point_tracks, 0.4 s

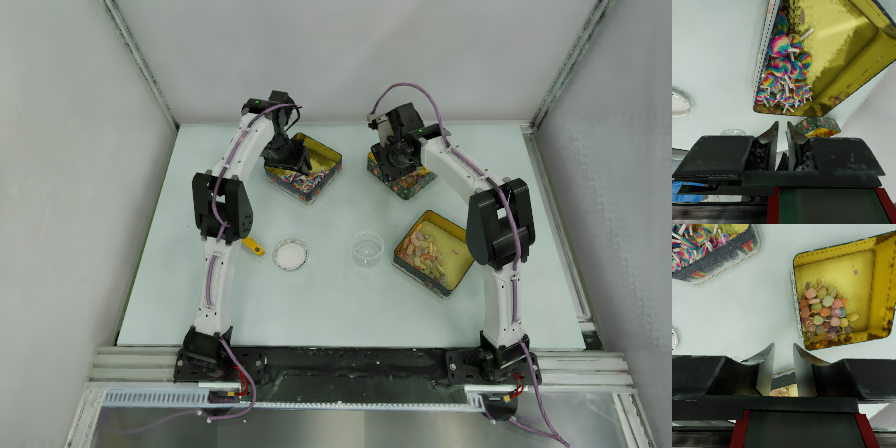R 142 -126 1045, -25 5 97, 87 -44 24, 30. L -84 -146 1077, 18 37 91, 21 -92 33, 13. Camera 951, -3 -51 -86
0: (409.3, 167.8, 0.929)
1: (382.0, 180.1, 1.039)
2: (397.7, 172.4, 1.051)
10: (292.7, 145.8, 0.967)
11: (306.6, 164.8, 1.082)
12: (303.7, 175.6, 1.071)

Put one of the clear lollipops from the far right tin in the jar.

0: (421.1, 144.6, 0.952)
1: (389.5, 160.0, 1.056)
2: (402.5, 149.8, 1.072)
10: (285.8, 139.2, 0.956)
11: (297.9, 159.0, 1.072)
12: (297.6, 170.0, 1.059)
